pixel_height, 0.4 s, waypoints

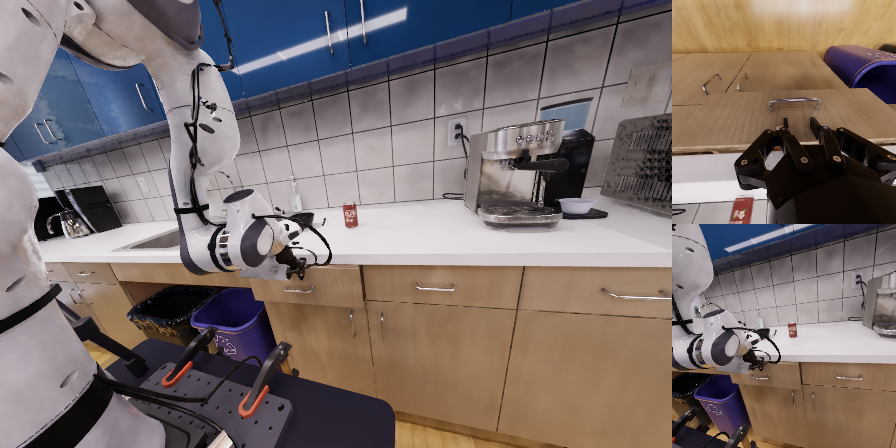R -190 349 581, 10 90 43, -97 -1 26, 44. Camera 464, -4 30 95, 99 14 0

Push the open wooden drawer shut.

R298276108501500498501
